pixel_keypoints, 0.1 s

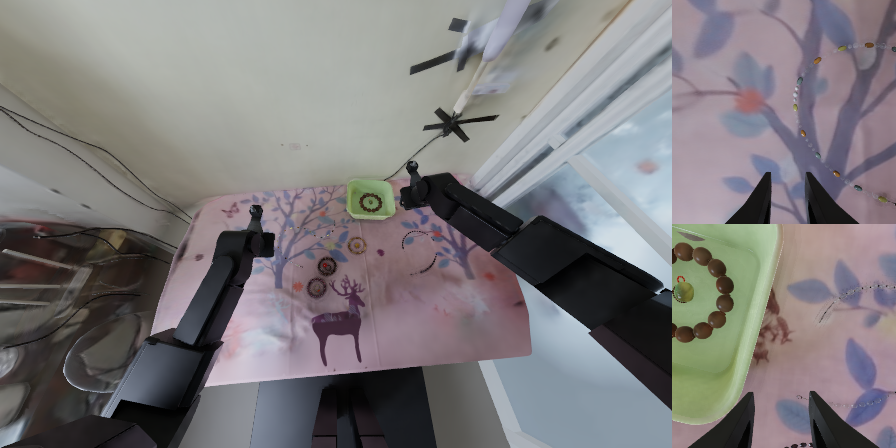R 242 -73 646, -8 14 99, 98 -19 11, 32. L -216 67 582, 0 14 99, 100 1 0, 20. Base. Camera 612, 0 -50 -87

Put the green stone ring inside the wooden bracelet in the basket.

done
